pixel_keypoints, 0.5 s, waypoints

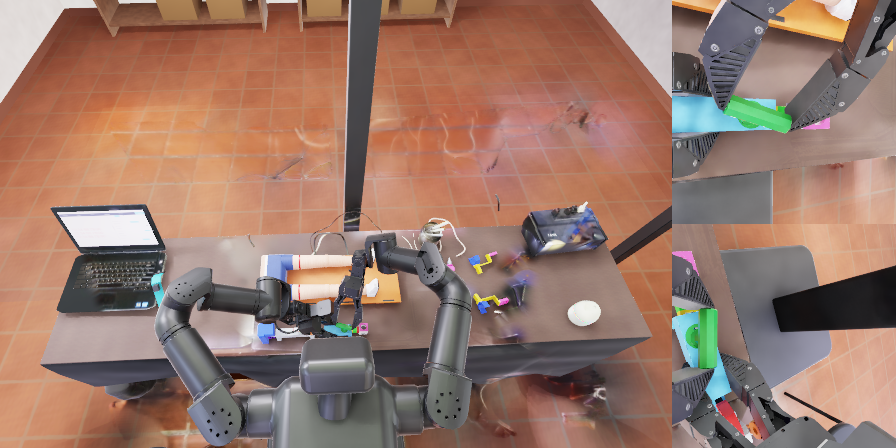R 30 353 1281, -16 94 31, -97 -21 14, 55. L -13 387 1313, 50 44 74, 5 84 -54, 30. Camera 1339, 0 -54 -84

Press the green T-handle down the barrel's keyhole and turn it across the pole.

R523609494517657496502642503 L478647500497668502496651498
